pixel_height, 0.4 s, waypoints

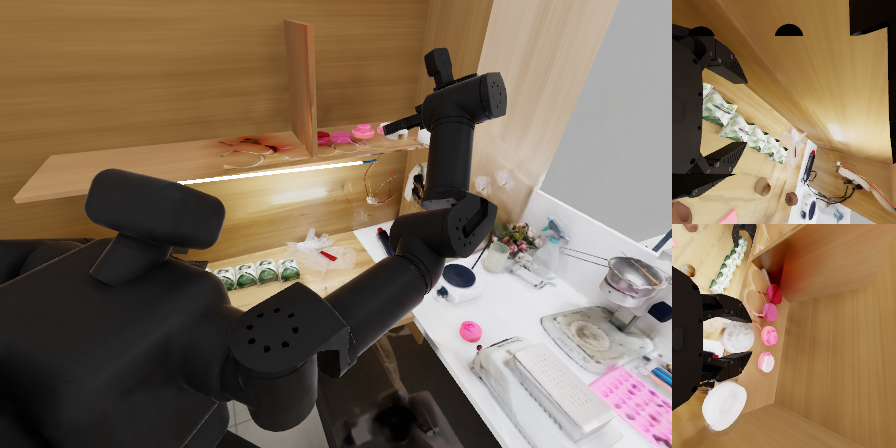R 162 294 867, -49 50 72, 82 0 57, 59. L -426 681 773, 53 59 61, 77 -3 -64, 108. Camera 799, 0 58 82, 100 0 0

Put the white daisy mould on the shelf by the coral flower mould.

R385131488500500500460
